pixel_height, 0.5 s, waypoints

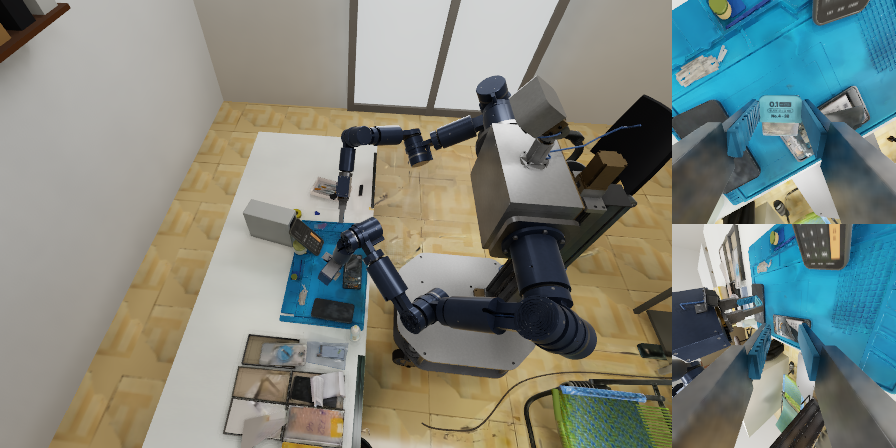R 13 1050 798, -10 67 -73, 8 74 67, 26. L -19 1117 610, -17 96 20, 59 -7 80, 38. Camera 1197, -1 80 59, 100 1 0

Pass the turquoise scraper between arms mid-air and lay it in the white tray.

R342219147500500500499 L337252101538568521485
